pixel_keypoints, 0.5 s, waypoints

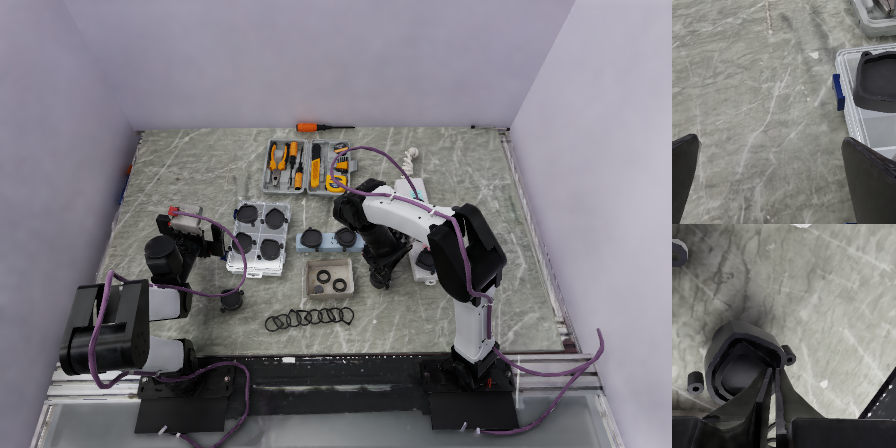R 117 122 975, 43 56 71, 46 55 -70, 3. L -323 4 1006, 12 -74 67, 99 17 0, 88. Camera 953, 1 -52 -85

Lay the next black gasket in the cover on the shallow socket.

R530538500545569505554585494 L351561500390508500347497500
